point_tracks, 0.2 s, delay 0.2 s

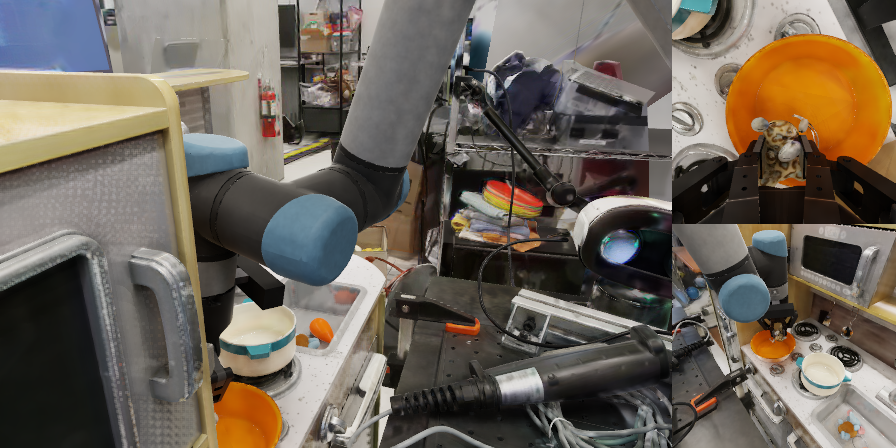R -165 202 567, -15 93 34, 61 36 -70, 28. Camera 483, 0 -93 -36
0: (197.4, 309.2, 0.526)
1: (183.4, 387.8, 0.584)
2: (200.4, 413.2, 0.550)

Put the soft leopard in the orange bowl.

0: (199.1, 328.9, 0.539)
1: (189.8, 410.9, 0.587)
2: (196.9, 421.9, 0.573)
